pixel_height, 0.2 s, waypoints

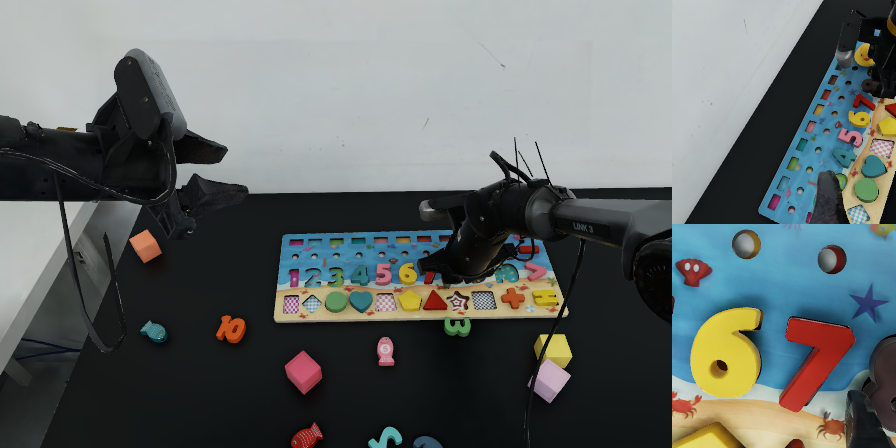R 159 622 455, -4 97 24, 98 0 18, 25. L -129 316 366, 67 55 50, 44 25 -86, 49. Camera 642, -4 73 68, 100 5 0

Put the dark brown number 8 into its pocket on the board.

R457277019499499500513 L223175326500500500501
